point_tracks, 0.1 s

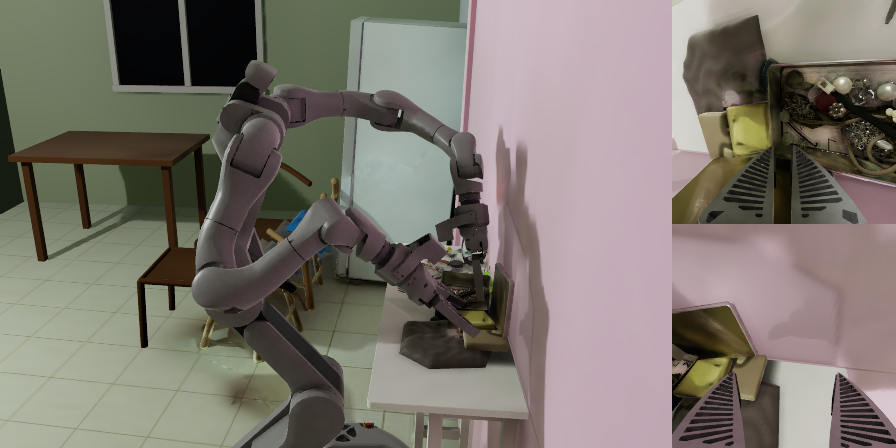R 290 206 1415, 77 58 25, 3 36 -93, 119. L 377 185 1669, 10 99 -5, 24 3 97, 20. Base. Camera 821, 0 -94 -34
0: (426.9, 286.9, 1.385)
1: (460.1, 302.1, 1.480)
2: (474.1, 333.4, 1.350)
10: (475.0, 249.2, 1.675)
11: (480.3, 294.3, 1.688)
12: (480.1, 295.6, 1.649)
base: (0.000, 0.000, 0.000)

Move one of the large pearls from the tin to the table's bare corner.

0: (426.9, 286.9, 1.385)
1: (460.1, 302.1, 1.480)
2: (474.2, 333.3, 1.350)
10: (474.7, 254.0, 1.676)
11: (480.0, 299.0, 1.690)
12: (479.7, 300.4, 1.650)
